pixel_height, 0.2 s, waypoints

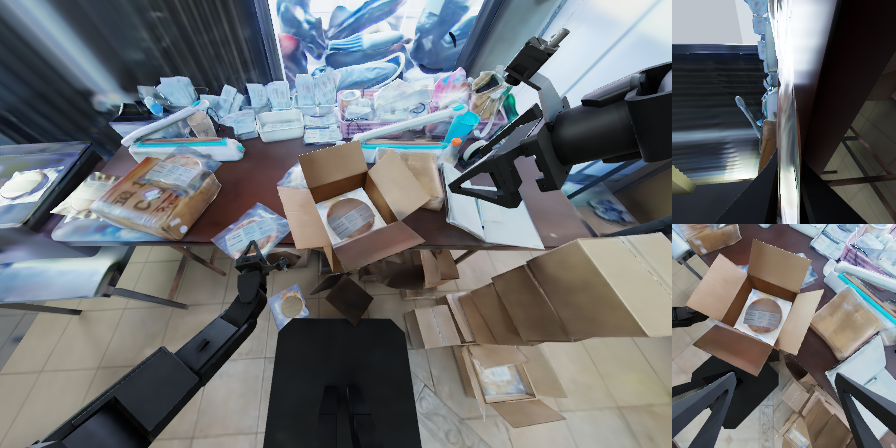R 204 212 218, -42 82 40, 70 1 72, 100. L -260 569 253, -23 10 97, 2 100 -10, 12. Base. Camera 588, 0 87 50, 100 0 0

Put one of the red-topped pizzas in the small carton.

R474168376500500500501 L248237051501500500488 B500500500
